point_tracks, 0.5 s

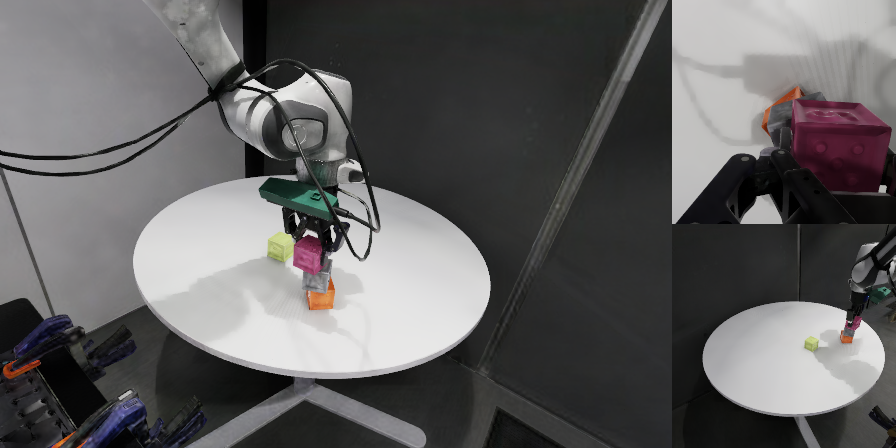R -51 65 704, -11 88 47, -88 -31 37, 53. Camera 522, 11 -88 -47
0: (316.4, 202.5, 0.648)
1: (326.7, 261.6, 0.691)
2: (296.8, 249.4, 0.718)

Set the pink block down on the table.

0: (312.9, 189.3, 0.640)
1: (313.6, 246.2, 0.690)
2: (301.8, 241.5, 0.701)
